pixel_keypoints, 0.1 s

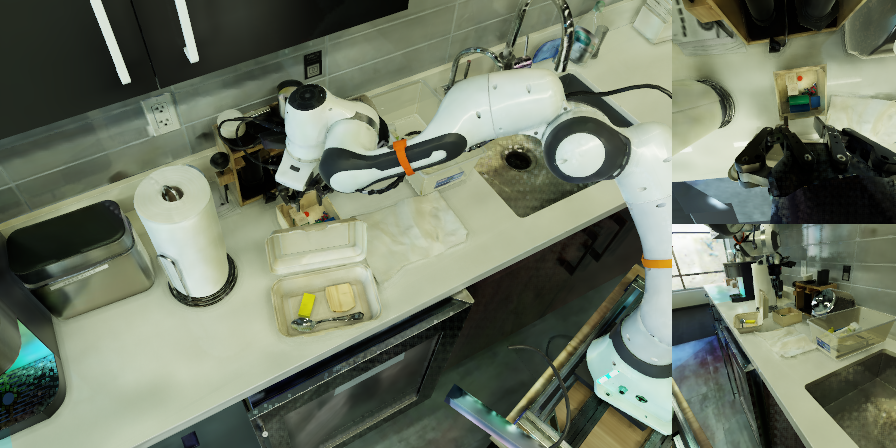R -65 -46 1273, -4 53 85, 94 -27 22, 50. Camera 1164, 0 -59 -81

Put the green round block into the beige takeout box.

R471424534460478530485465530
